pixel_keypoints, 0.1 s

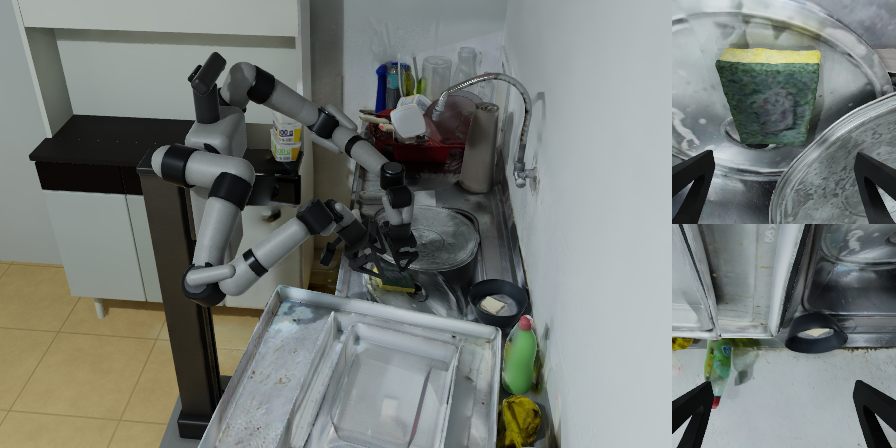R 105 89 1637, 64 67 38, 10 -56 82, 89. L 167 89 1892, 0 73 68, -25 -66 71, 89. Camera 1208, 0 -83 -56

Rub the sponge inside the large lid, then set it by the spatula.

R512506500543578500546536500 L565515508554543507566585507
